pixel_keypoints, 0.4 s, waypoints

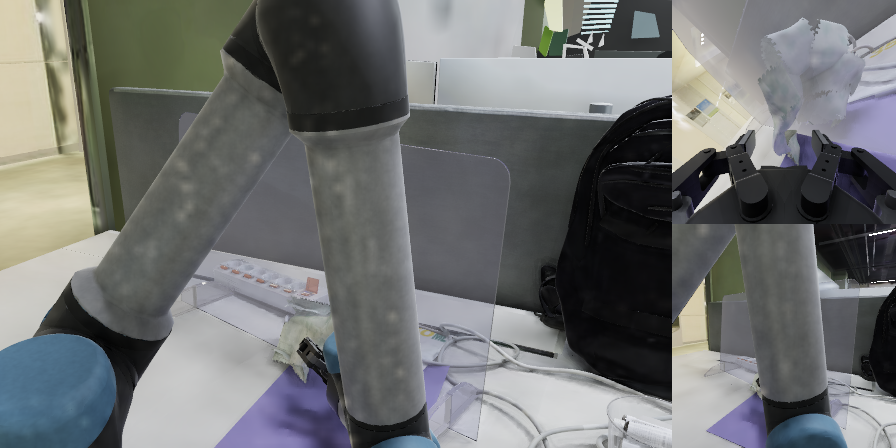R -20 212 951, -37 -20 91, 69 60 41, 65. Camera 555, 0 -95 -31

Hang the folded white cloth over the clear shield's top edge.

R536745455480688460521697458
